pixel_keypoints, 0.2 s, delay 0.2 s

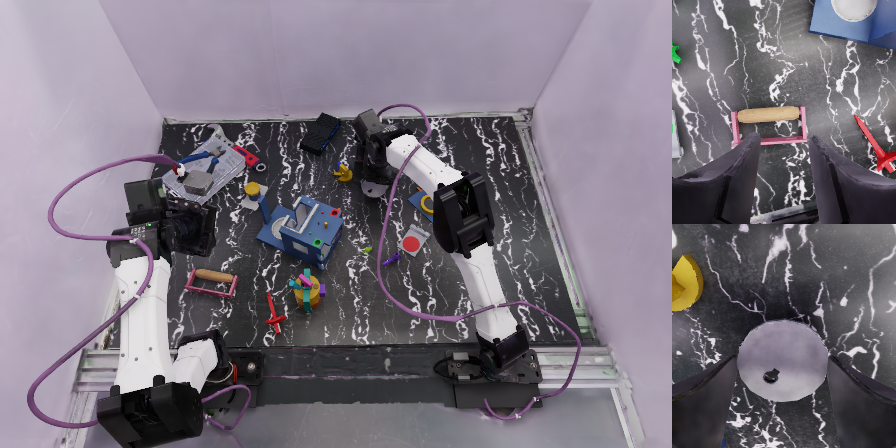R 104 -109 1118, 3 12 99, 99 12 -4, 66. L -277 29 862, 18 -15 97, 96 22 -14, 35. Camera 962, -1 -50 -87

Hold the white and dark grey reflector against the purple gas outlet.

R541421487528435487546438490 L337539500382525500356515500
